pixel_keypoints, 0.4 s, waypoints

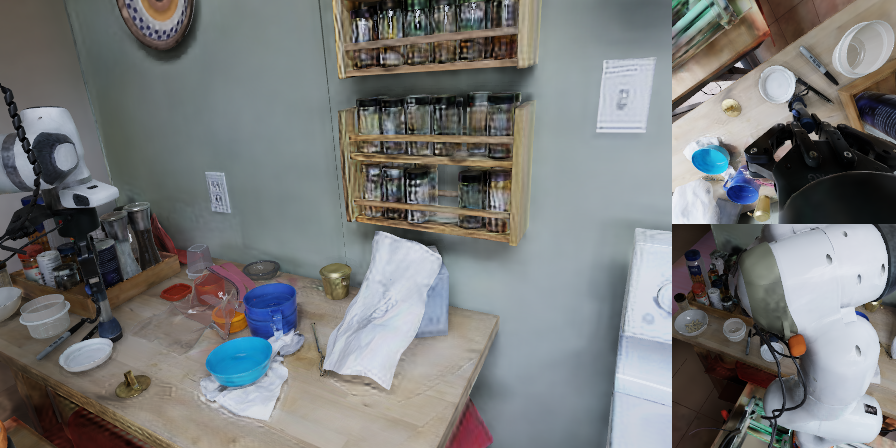R -483 121 930, 9 94 34, -47 -26 84, 28. Camera 521, -9 -93 -34

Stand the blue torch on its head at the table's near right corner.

R246484493261572498262563488
